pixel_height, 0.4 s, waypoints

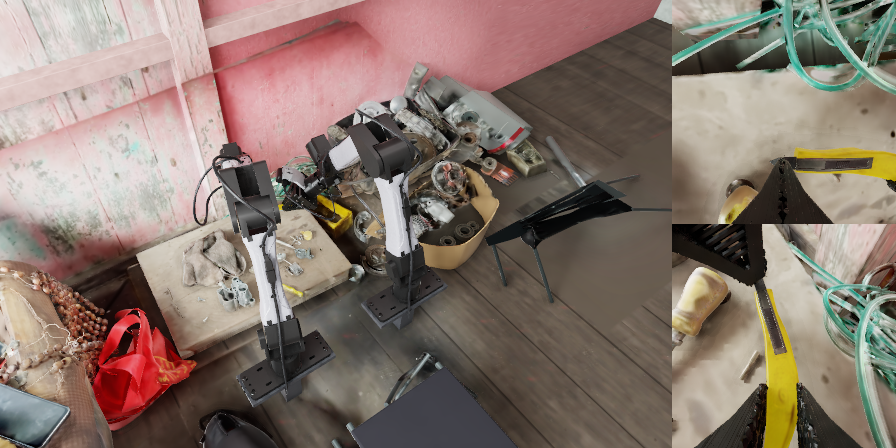R -139 1021 1006, -74 67 -5, -6 2 100, 20. L -229 1015 976, 6 94 35, 89 -21 40, 0. Camera 1064, 0 74 68, 100 0 0

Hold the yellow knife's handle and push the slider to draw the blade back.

R286205044500499502480 L254212044500500500500
